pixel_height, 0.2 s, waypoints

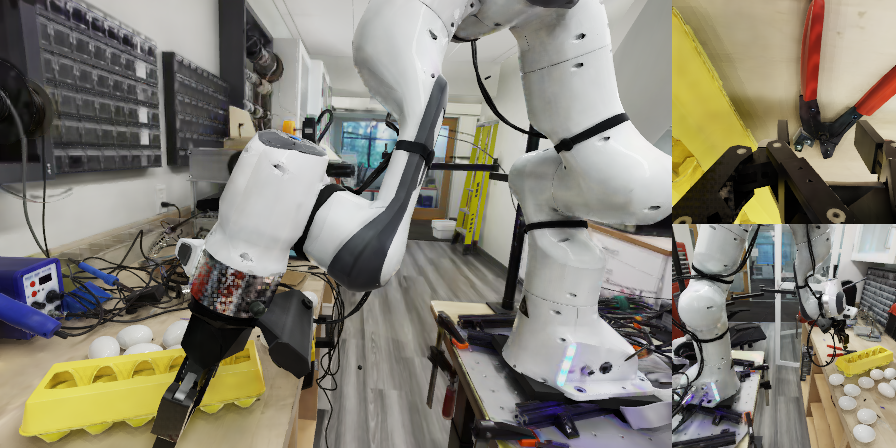R -165 312 324, -36 93 -3, 2 -2 -100, 52. Camera 383, 1 21 98, 100 -5 0

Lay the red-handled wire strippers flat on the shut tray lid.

R185418074502499498501
